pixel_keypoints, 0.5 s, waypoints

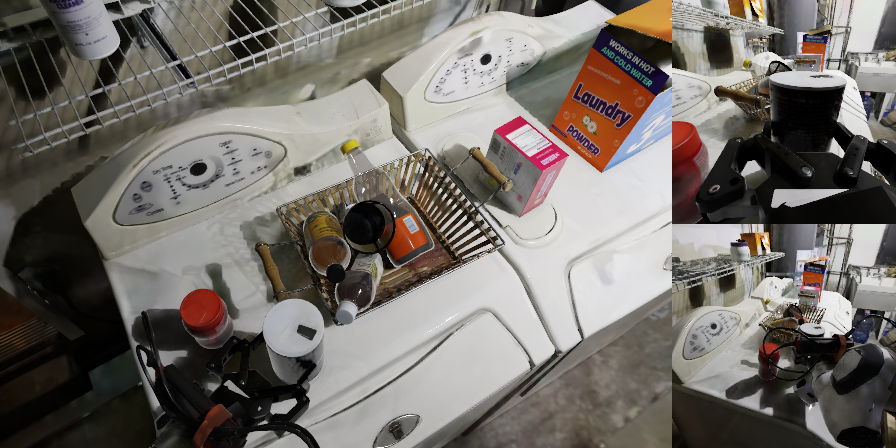R -65 183 689, 61 -56 56, 78 52 -33, 81. Camera 773, 0 -56 -83

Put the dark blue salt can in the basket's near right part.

R373744254431608274469653284
